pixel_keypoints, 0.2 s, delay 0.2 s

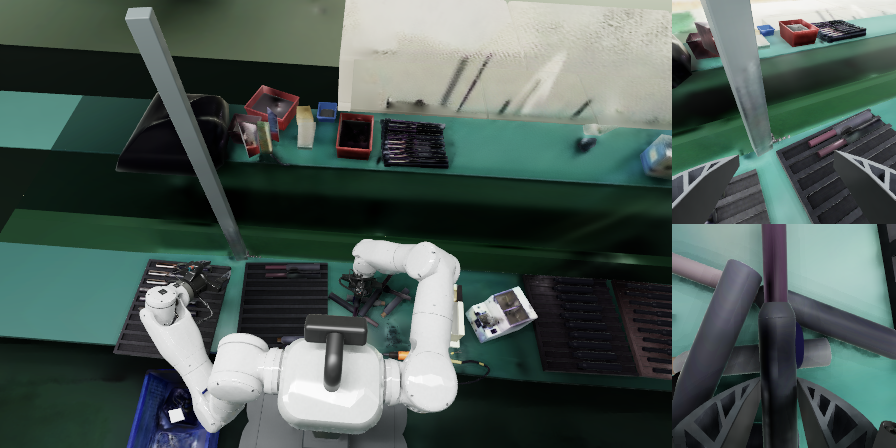R 91 257 1462, -6 62 78, -97 -22 10, 26. L -400 151 1290, 36 -32 88, 90 38 -22, 90. Camera 1423, 2 -52 -85

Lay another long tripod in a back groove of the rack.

R517562458515588463511584462
